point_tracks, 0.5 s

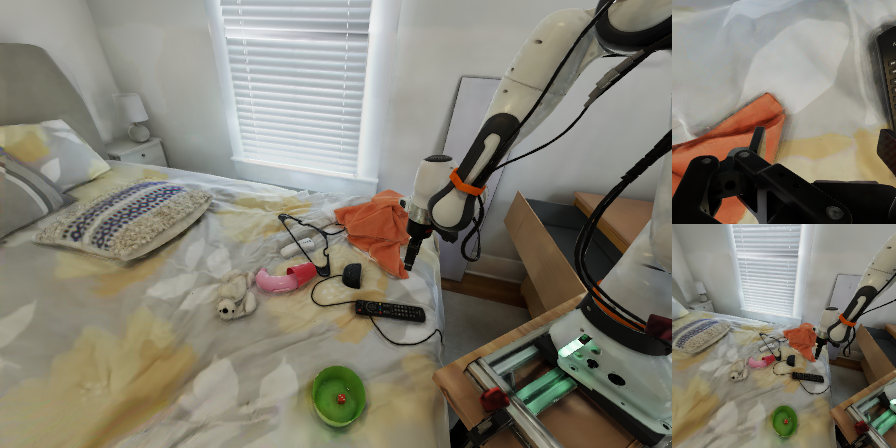R 239 121 861, -5 83 55, -43 48 -77, 89. Camera 667, 3 -83 -56
0: (418.7, 230.9, 0.795)
1: (414.1, 252.0, 0.903)
2: (406.8, 272.1, 0.819)

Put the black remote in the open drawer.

0: (406.5, 258.4, 0.722)
1: (398.6, 276.2, 0.834)
2: (400.1, 304.1, 0.744)
